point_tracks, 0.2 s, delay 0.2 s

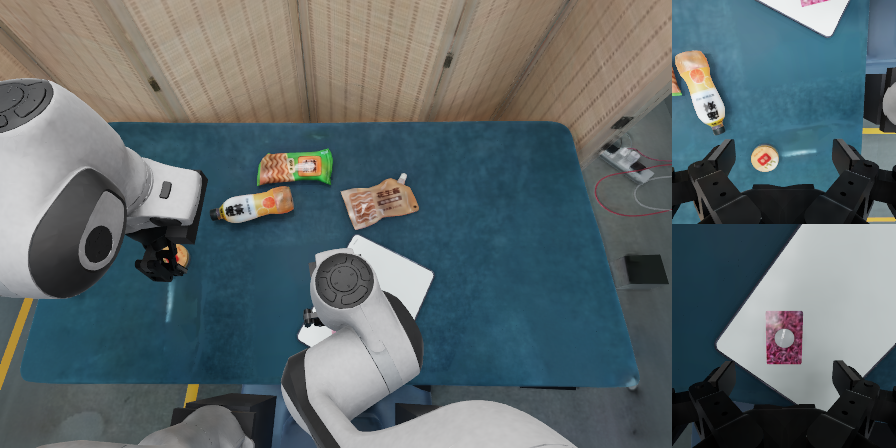R 13 186 726, 1 37 93, 99 -16 5, 85. L -242 30 584, 4 38 93, -5 93 -37, 85. Camera 867, -1 -37 -93
0: (342.9, 307.7, 0.615)
1: (316.6, 321.7, 0.724)
2: (368.1, 312.5, 0.729)
10: (146.8, 212.5, 0.473)
11: (179.0, 274.6, 0.564)
12: (192.5, 213.0, 0.604)

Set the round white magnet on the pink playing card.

done
